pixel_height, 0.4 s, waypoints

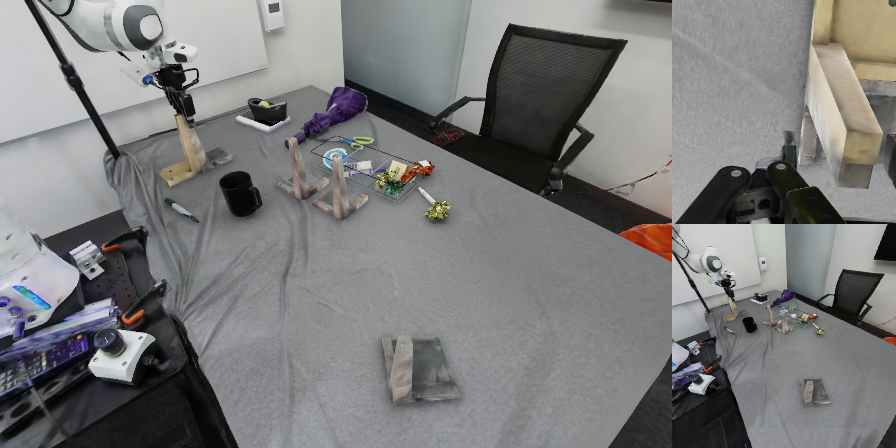R -472 437 957, -2 100 1, -67 -2 74, 56. Camera 611, -4 68 74, 100 6 0

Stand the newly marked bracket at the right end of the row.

R188120174502503500501
